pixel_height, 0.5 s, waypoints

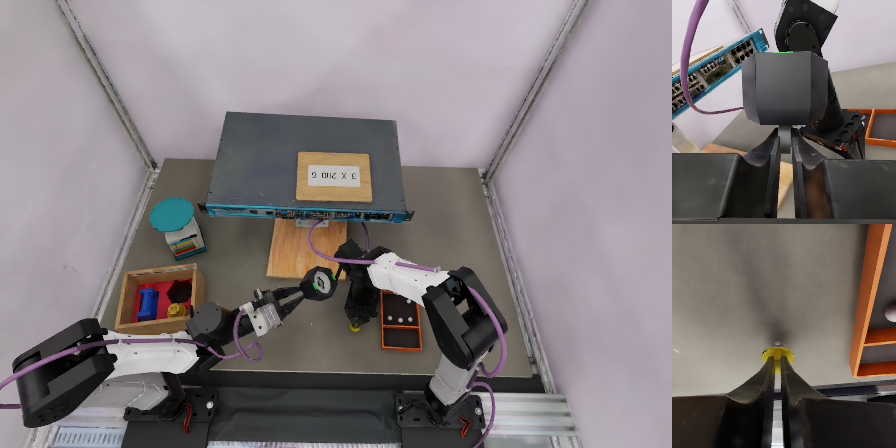R 76 931 341, -3 100 1, 96 3 -27, 5. L -42 733 336, 90 -24 38, 44 40 -80, 9. Camera 964, 2 82 57, 100 -3 0

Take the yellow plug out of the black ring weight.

R359323031498501497495 L307290231499500500491
